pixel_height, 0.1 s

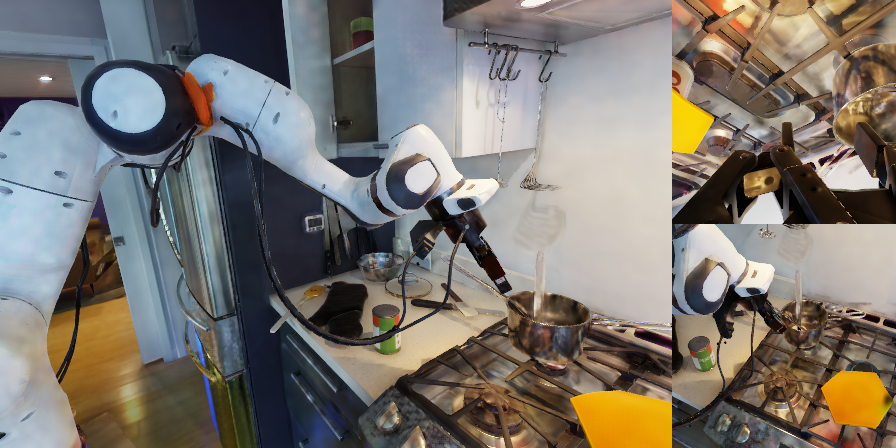R 301 285 597, 50 86 -11, 19 2 98, 48. Camera 555, -2 24 97, 100 7 0

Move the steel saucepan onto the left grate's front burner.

R521284257500508492501
